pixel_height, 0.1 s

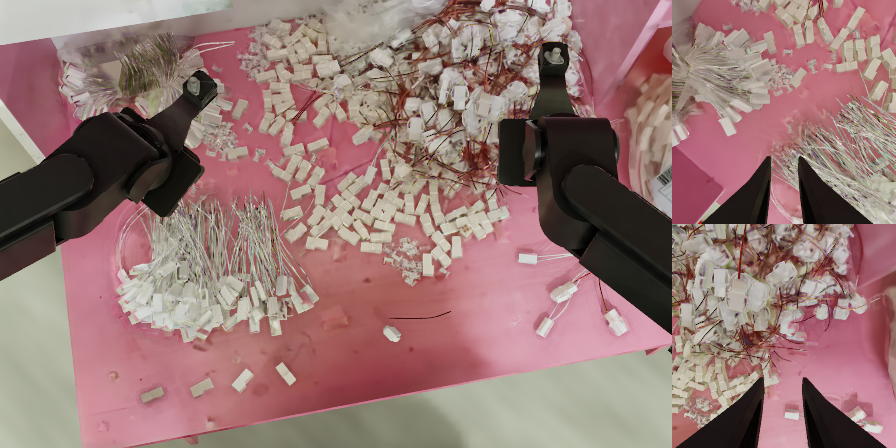R 211 940 402, 0 93 37, 100 1 -1, 29. L -176 952 393, 15 93 32, 77 10 -63, 20. Camera 1053, 0 95 33, 100 0 0

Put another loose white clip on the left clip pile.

R532155113500500500501 L160181108501495494499
